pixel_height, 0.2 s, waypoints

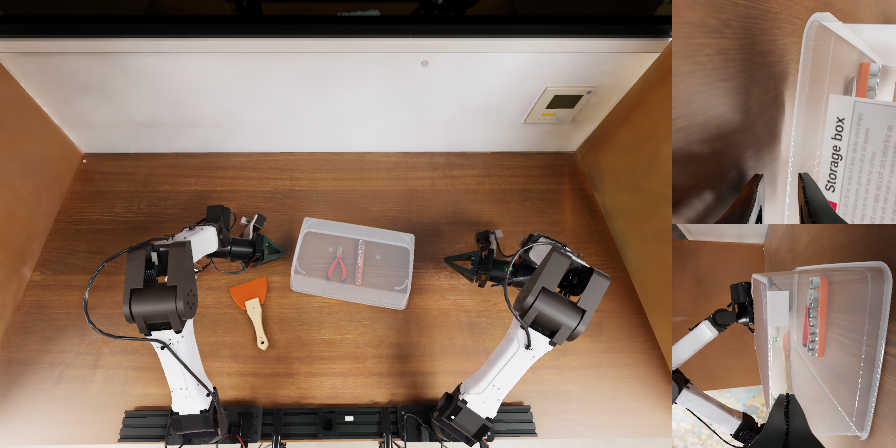R 283 793 321, -93 19 30, 19 98 -3, 0. L -145 876 374, 84 53 11, 53 -85 0, 18. Camera 896, 1 88 47, 100 -1 0

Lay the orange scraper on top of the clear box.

R450261103 L280252023502500500501
